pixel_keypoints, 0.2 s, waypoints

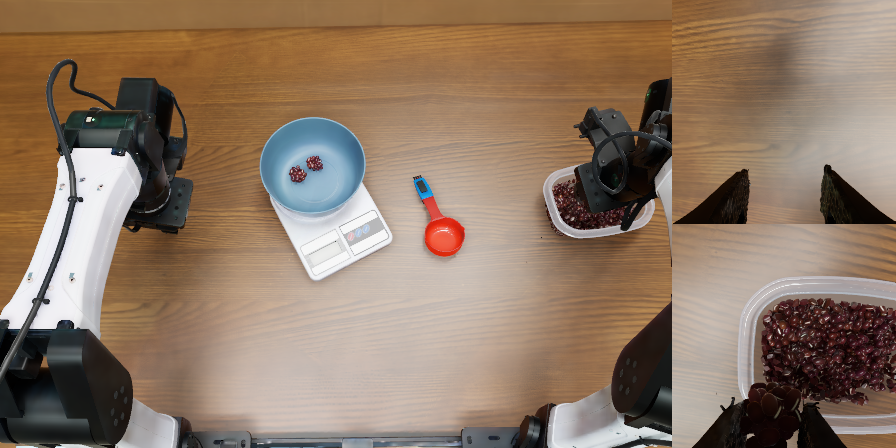R 366 -48 817, -2 11 99, 97 -25 4, 20. L -254 -7 789, -19 32 93, 98 16 14, 33. Camera 904, -2 -34 -94

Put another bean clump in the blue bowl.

R764423499714452499732444499 L309445500337497499303489500
